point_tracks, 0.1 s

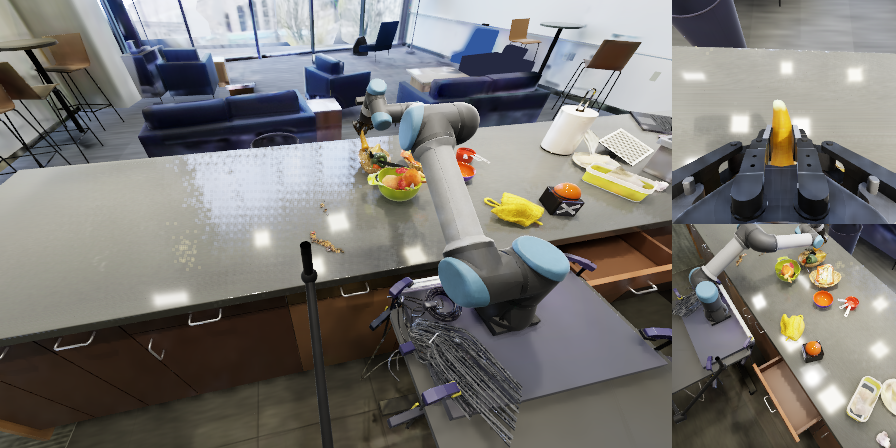R 132 -465 1350, -12 31 94, 97 -16 18, 18. Camera 721, 0 -73 -68
0: (367.7, 115.8, 1.237)
1: (358.6, 132.5, 1.347)
2: (365.8, 131.7, 1.354)

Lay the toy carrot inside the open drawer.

0: (372.1, 103.1, 1.193)
1: (364.3, 121.4, 1.305)
2: (368.2, 121.2, 1.308)
